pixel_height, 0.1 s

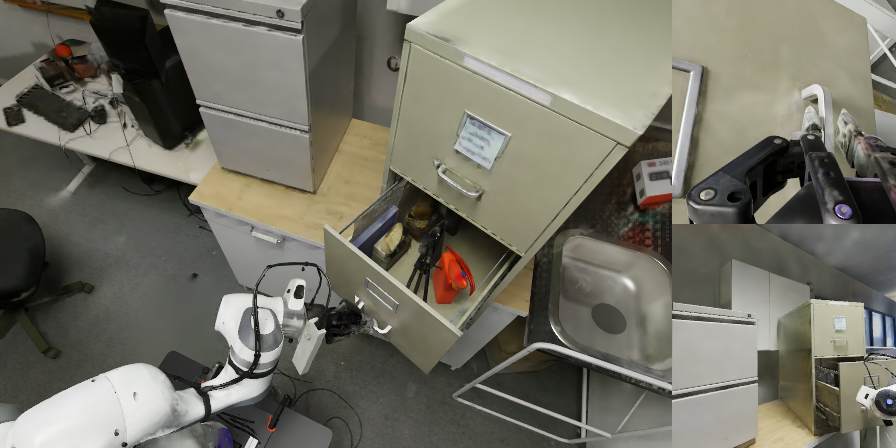R 79 880 302, 92 38 5, -34 87 -37, 11. Camera 1103, 0 83 56, 100 0 0

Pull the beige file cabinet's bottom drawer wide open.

R369325224500501501540
